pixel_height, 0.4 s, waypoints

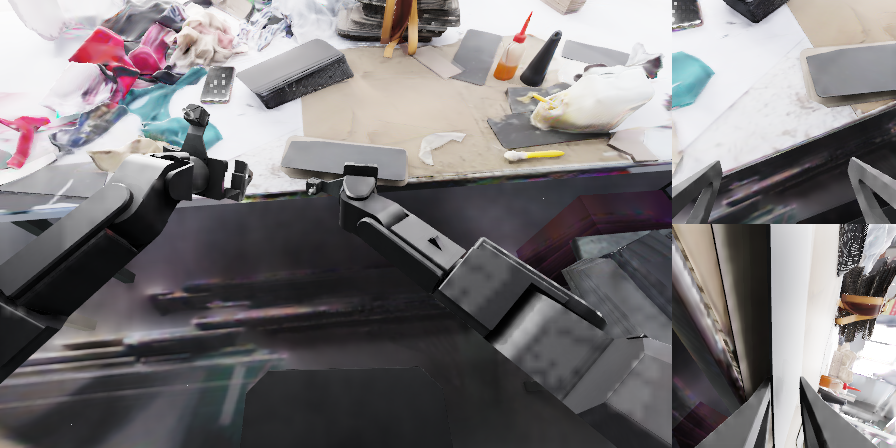R 55 517 435, 12 45 88, 3 -89 45, 21. L -213 436 371, 19 70 68, 96 0 -26, 99. Base. Camera 553, 0 86 50, 100 0 0

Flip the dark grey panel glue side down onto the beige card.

R361168046492500503501 L224171117500500500501 B500500500
